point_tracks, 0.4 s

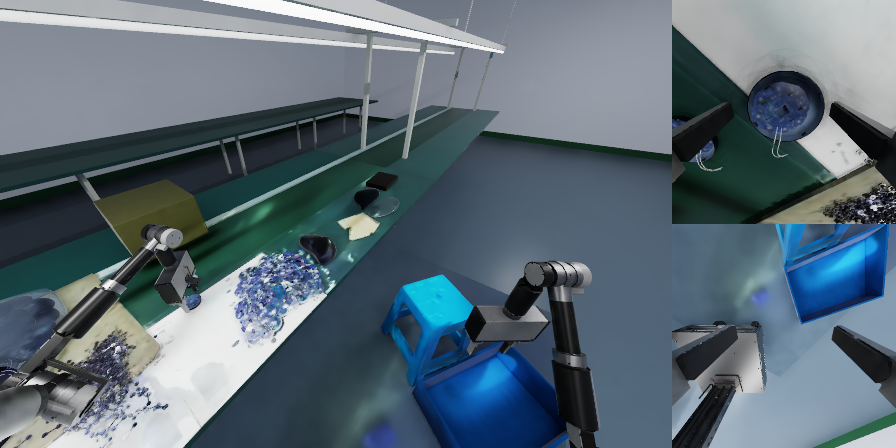R 414 345 627, 1 83 56, 100 -1 0, 82. L -512 263 806, 0 82 58, 20 57 -80, 82. Base. Camera 700, 0 -82 -58
0: (504.3, 323.8, 0.561)
1: (468.3, 349.6, 0.628)
2: (505.4, 349.4, 0.627)
10: (177.3, 275.3, 0.737)
11: (186.2, 311.2, 0.765)
12: (195.1, 287.2, 0.847)
base: (0.000, 0.000, 0.000)

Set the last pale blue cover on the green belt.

0: (504.4, 323.8, 0.561)
1: (468.3, 349.6, 0.628)
2: (505.4, 349.3, 0.627)
10: (177.7, 277.7, 0.740)
11: (188.3, 308.7, 0.783)
12: (193.9, 293.3, 0.835)
